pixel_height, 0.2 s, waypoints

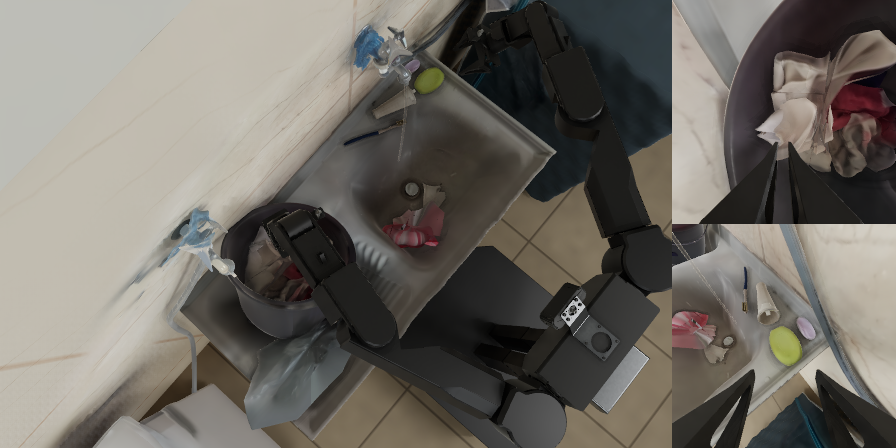R 328 1295 672, -71 69 -14, -20 0 98, 68. L -143 1281 196, -17 98 11, 49 18 -85, 11. Camera 1615, -1 99 17, 100 1 0

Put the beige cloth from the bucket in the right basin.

R461061319499500499501 L278234346501497503489
